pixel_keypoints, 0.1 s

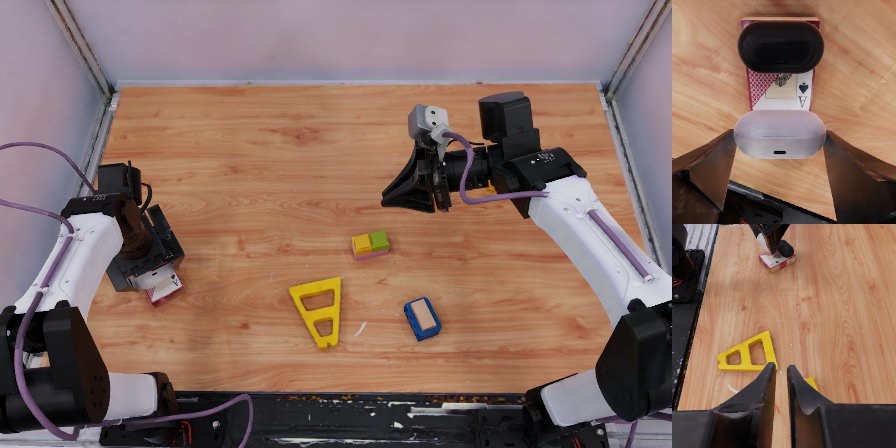R 78 -42 808, -96 13 25, 3 -86 52, 12. L -317 84 954, -14 27 95, 84 -47 26, 68. Camera 943, -3 -50 -86

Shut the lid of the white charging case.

R635440500553469501552447499 L306550502333563496307583507
